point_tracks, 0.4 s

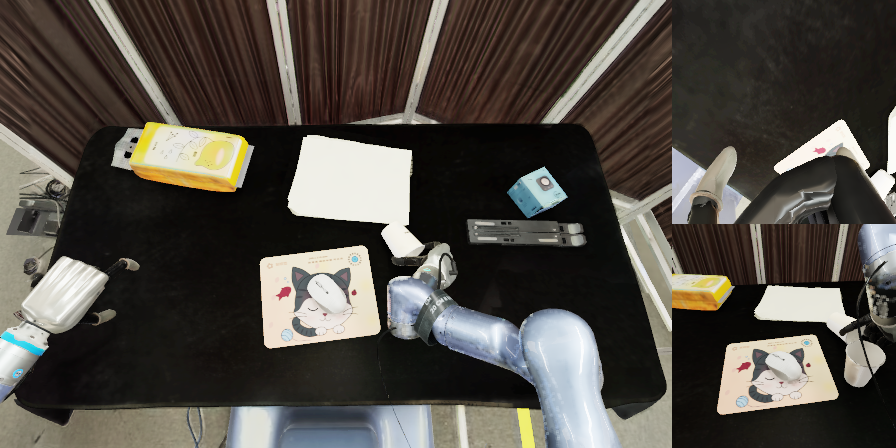R 170 69 852, -57 -30 76, 82 -29 50, 79, tips -21 78 133, -33 143 142, -31 77 86, -48 80 77, -59 83 58. L -389 121 664, 36 23 90, 43 -90 6, 81, tips 11 81 130, 26 152 141, 27 84 83, 38 88 64, 54 84 56. Camera 854, -1 -37 -93
0: (451.1, 274.9, 0.761)
1: (393.4, 261.2, 0.827)
2: (424.1, 246.8, 0.877)
3: (-0.021, 0.078, 0.133)
4: (-0.033, 0.143, 0.142)
5: (-0.031, 0.077, 0.086)
6: (-0.048, 0.080, 0.077)
7: (-0.059, 0.083, 0.058)
10: (50.6, 285.4, 0.556)
11: (133.9, 265.6, 0.668)
12: (107.9, 316.4, 0.661)
13: (0.011, 0.081, 0.130)
14: (0.026, 0.152, 0.141)
15: (0.027, 0.084, 0.083)
16: (0.038, 0.088, 0.064)
17: (0.054, 0.084, 0.056)

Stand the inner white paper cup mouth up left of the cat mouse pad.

0: (451.4, 274.3, 0.759)
1: (396.0, 259.1, 0.830)
2: (422.4, 247.1, 0.872)
3: (-0.020, 0.083, 0.130)
4: (-0.034, 0.138, 0.142)
10: (50.5, 285.5, 0.556)
11: (134.6, 264.0, 0.668)
12: (107.1, 318.0, 0.661)
13: (0.011, 0.082, 0.130)
